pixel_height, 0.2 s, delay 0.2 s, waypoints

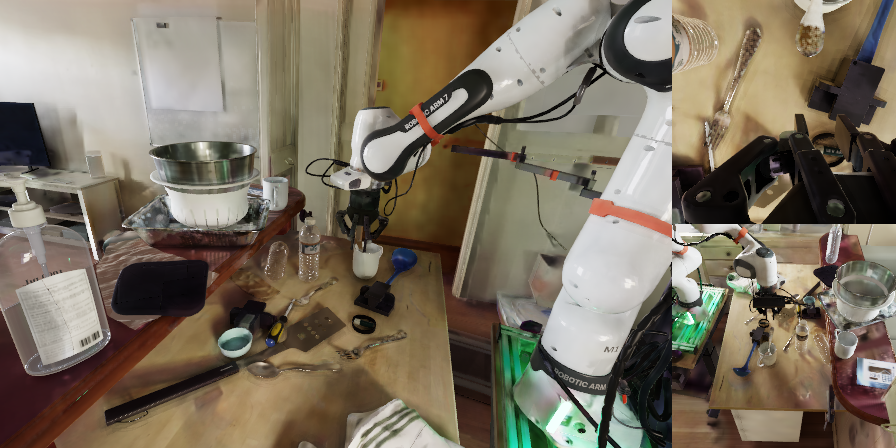R 83 377 770, -1 100 4, 97 2 -23, 26. Camera 544, 2 38 92, 100 -6 0

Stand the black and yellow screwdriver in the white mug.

R339263147505500502499
